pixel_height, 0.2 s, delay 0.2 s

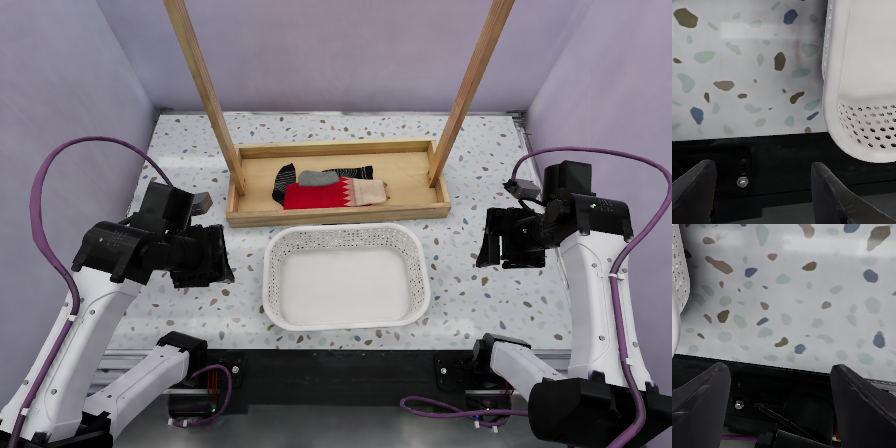R 312 674 293, -18 93 32, 98 19 2, 50. L -223 673 257, 19 92 34, 97 -23 8, 48. Camera 859, 0 88 48, 100 0 0

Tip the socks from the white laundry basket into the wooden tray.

R492261183500496502500 L216276182501502503501
